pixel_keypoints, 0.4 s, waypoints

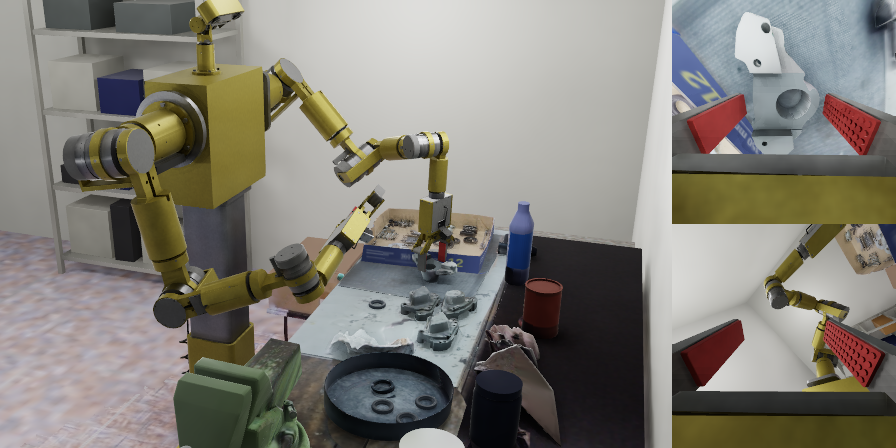R 77 -57 1795, 38 -54 75, -55 52 66, 82. L 263 113 2135, -1 93 38, -70 26 -67, 80. Camera 879, 0 -94 -34

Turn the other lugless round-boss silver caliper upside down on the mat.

R514506500547444499520482501 L599484495584554493608537496
